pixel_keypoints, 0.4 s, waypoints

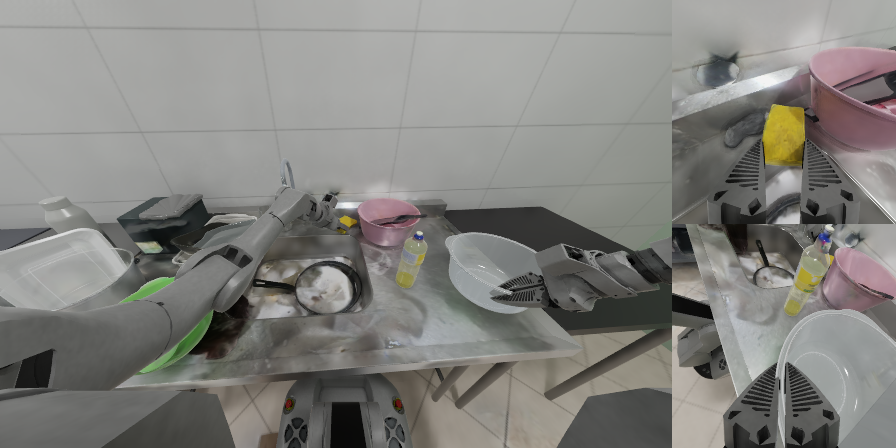R 439 197 512, -36 50 78, 38 -69 62, 8. L 19 13 903, 38 22 90, 86 27 -43, 71. Base. Camera 718, -1 -84 -55

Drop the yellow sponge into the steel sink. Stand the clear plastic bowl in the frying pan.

R719587484662610492661600482 L492492482509504488495497481 B500500500
